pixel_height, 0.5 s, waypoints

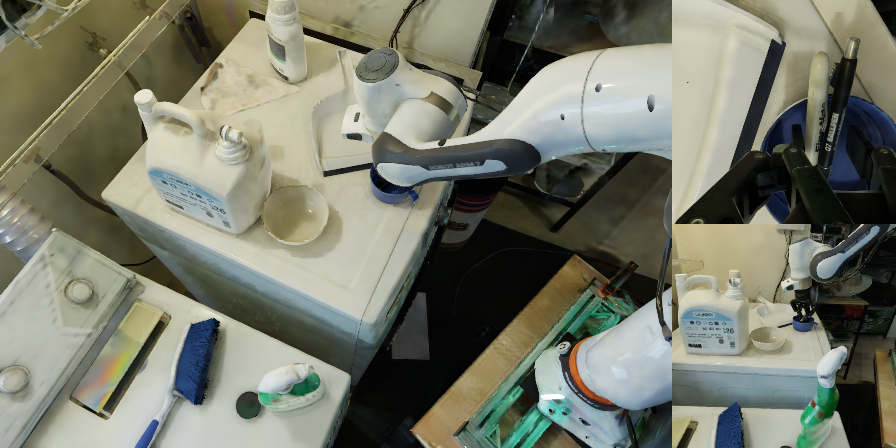R 140 796 544, 24 97 10, 51 -3 -86, 38. Camera 969, 0 89 46, 100 0 0

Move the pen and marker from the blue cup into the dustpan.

R399171168501500503496
